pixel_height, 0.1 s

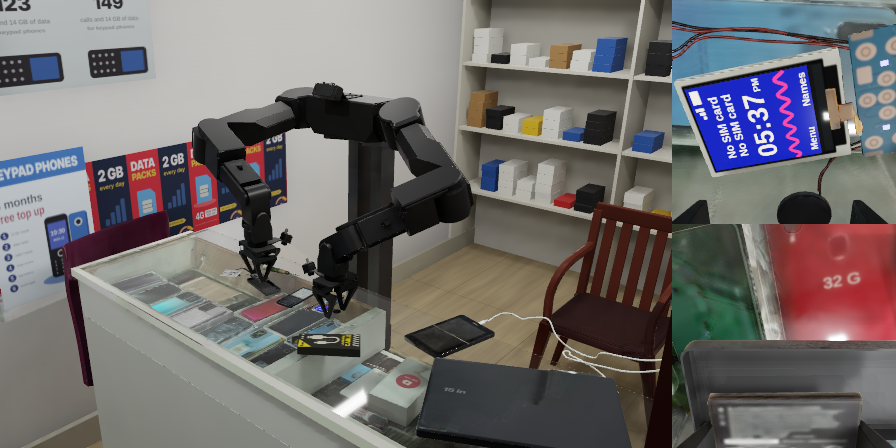R -213 738 1617, -1 100 0, 57 0 -82, 52. L -2 760 1451, 0 100 0, 67 1 74, 54. Base. Camera 772, 0 34 94, 100 0 0

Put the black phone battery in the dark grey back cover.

R258275034500500500459 L336311008501500499499 B500500500
